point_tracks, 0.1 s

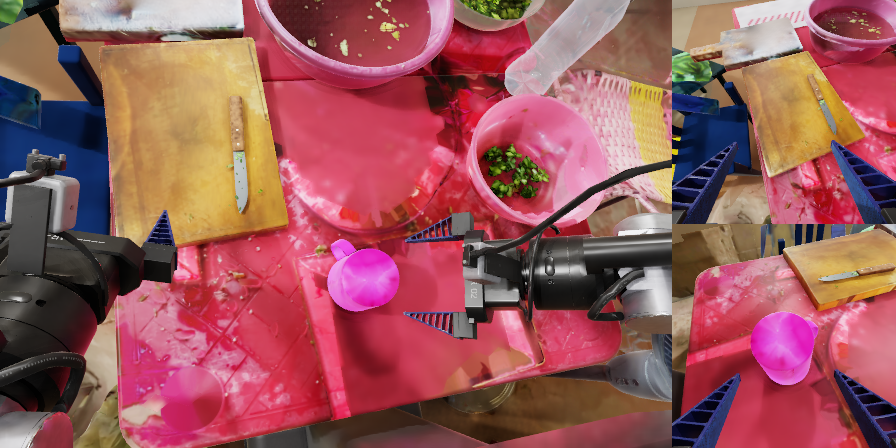R 107 75 627, -89 8 46, 6 -96 29, 103. L -246 -16 486, -3 -61 79, 98 15 15, 103. Camera 705, 18 -27 -95
0: (499.7, 273.9, 0.573)
1: (410.4, 320.2, 0.610)
2: (411.5, 234.7, 0.645)
10: (63.6, 288.1, 0.391)
11: (171.7, 217.8, 0.495)
12: (54.2, 200.1, 0.476)

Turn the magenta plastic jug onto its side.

0: (488.3, 276.3, 0.581)
1: (400.7, 321.3, 0.618)
2: (402.9, 236.8, 0.653)
